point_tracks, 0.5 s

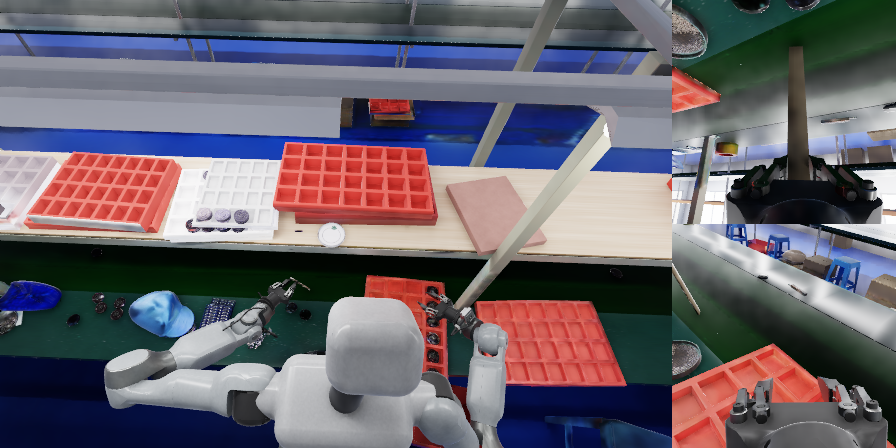R 345 293 1360, -52 -25 82, 73 -63 28, 53. L -167 227 1368, 46 -37 81, -86 -42 29, 25. Camera 1470, 1 -57 -82
0: (447.2, 311.9, 1.262)
1: (417.2, 304.5, 1.350)
2: (429.3, 291.8, 1.370)
10: (275.9, 297.5, 1.271)
11: (289.3, 278.4, 1.374)
12: (298.6, 283.7, 1.361)

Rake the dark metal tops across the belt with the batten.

0: (447.3, 311.9, 1.262)
1: (417.3, 304.6, 1.350)
2: (429.4, 291.8, 1.370)
10: (270.2, 292.7, 1.241)
11: (285.5, 277.3, 1.348)
12: (289.8, 279.5, 1.342)
